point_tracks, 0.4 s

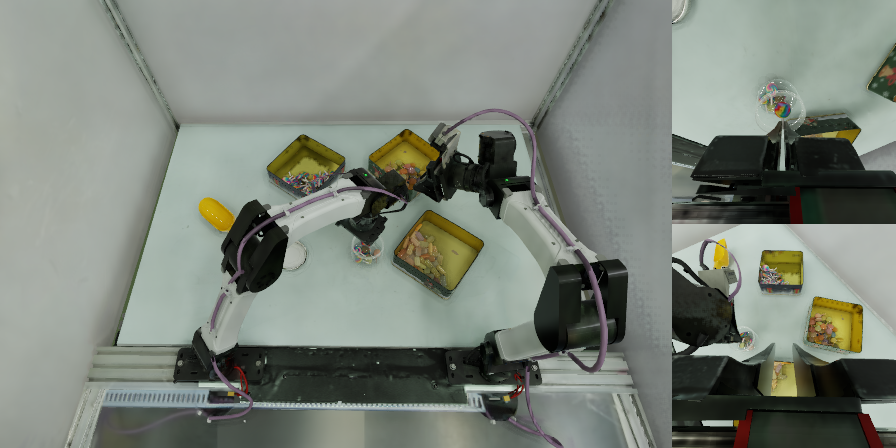R 195 -98 913, -73 -22 64, 57 -70 42, 28. L 81 40 982, -6 29 95, 62 -74 26, 3. Camera 951, -3 -51 -86
0: (470.6, 189.9, 0.835)
1: (415.8, 188.5, 0.902)
2: (425.9, 174.7, 0.923)
10: (376.3, 226.2, 0.868)
11: (371.6, 236.7, 0.985)
12: (366.1, 243.6, 0.979)

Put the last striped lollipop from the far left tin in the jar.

0: (470.5, 189.9, 0.835)
1: (415.7, 188.4, 0.902)
2: (425.9, 174.6, 0.923)
10: (377.8, 229.3, 0.889)
11: (370.8, 241.2, 1.005)
12: (366.2, 247.1, 0.999)
